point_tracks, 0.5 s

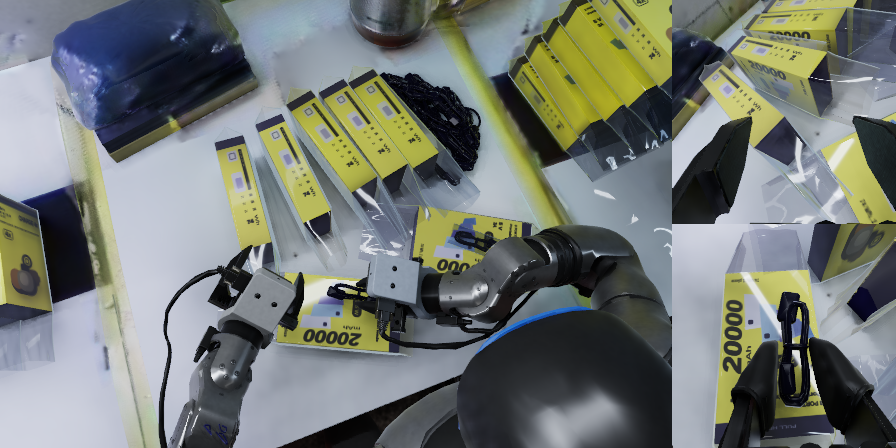R 35 95 667, -77 10 63, 14 -94 32, 22. L -80 54 634, 24 -67 70, 85 49 18, 69. Camera 762, 0 -31 -95
0: (443.4, 293.5, 0.592)
1: (360.2, 309.7, 0.660)
2: (364.1, 279.4, 0.673)
10: (237.5, 345.6, 0.551)
11: (303.3, 282.7, 0.642)
12: (242.5, 249.5, 0.626)

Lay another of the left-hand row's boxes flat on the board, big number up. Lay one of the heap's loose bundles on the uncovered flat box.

0: (423.7, 311.2, 0.620)
1: (348.7, 324.0, 0.693)
2: (351.1, 299.9, 0.704)
10: (250.9, 290.7, 0.562)
11: (286.2, 224.9, 0.661)
12: (219.6, 228.3, 0.653)
